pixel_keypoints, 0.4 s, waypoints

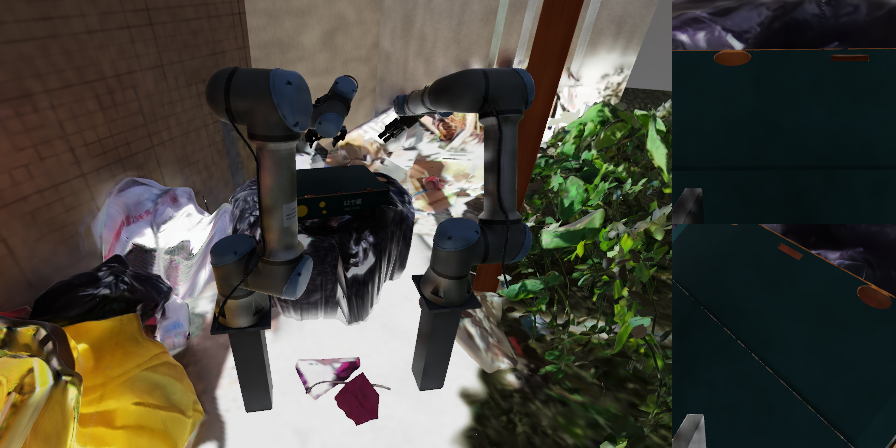R 191 -355 1536, -76 58 29, 33 -4 94, 88. L -54 -298 1390, -27 41 87, 93 -12 34, 87. Camera 1192, 0 -86 -52

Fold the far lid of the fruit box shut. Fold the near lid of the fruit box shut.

R568346499542371499547378499 L494354499501382501472385498
